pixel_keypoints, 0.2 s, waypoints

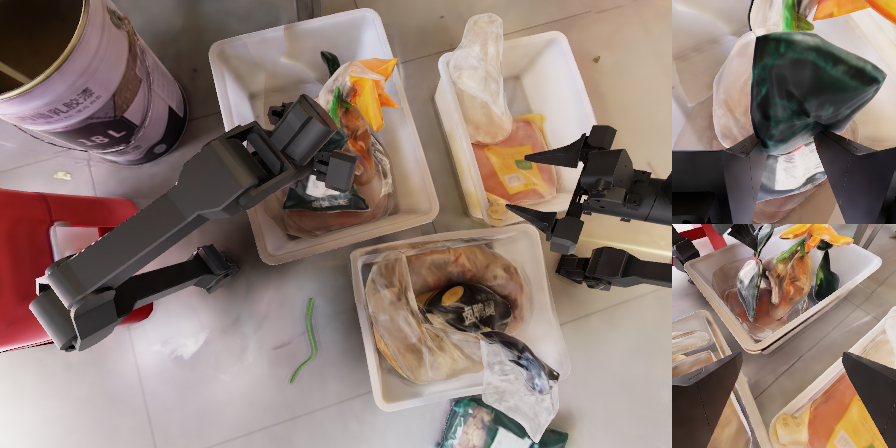R 307 -67 458, -72 -25 65, 41 -90 10, 86. L -40 -130 528, 28 -35 90, 93 31 -17, 34. Camera 723, 4 -11 -99

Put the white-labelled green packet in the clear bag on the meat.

R787460500 L453413519483402524473397512
